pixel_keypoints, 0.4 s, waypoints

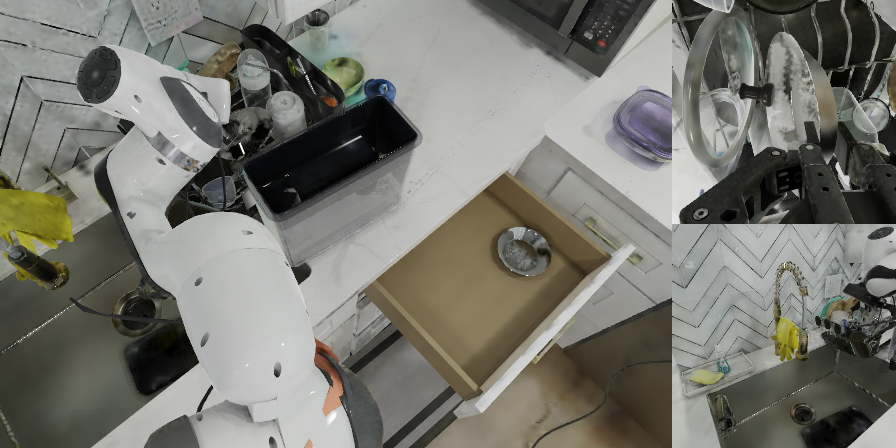R -203 -198 865, 22 -7 97, -65 -76 9, 17. Camera 1118, 0 -45 -89

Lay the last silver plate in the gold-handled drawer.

R358324510386338513379327508
